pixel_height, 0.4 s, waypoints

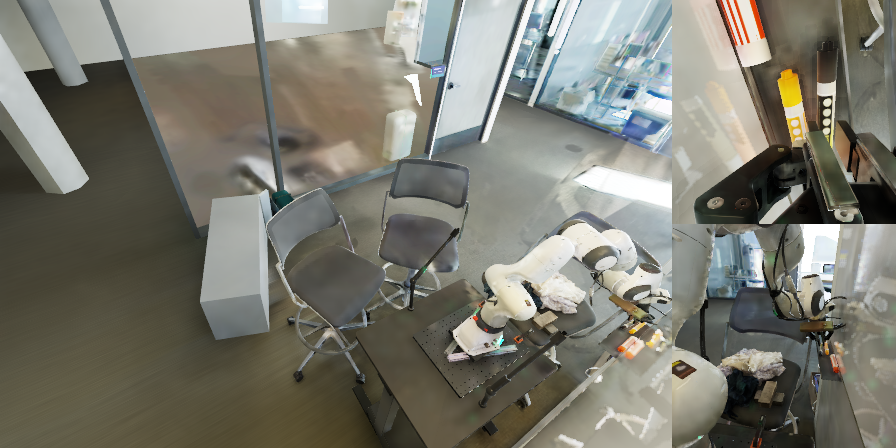R 1389 1328 827, 30 95 -11, -26 19 95, 19. Camera 1484, 0 66 75, 100 0 0

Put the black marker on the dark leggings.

R631324129502501498500
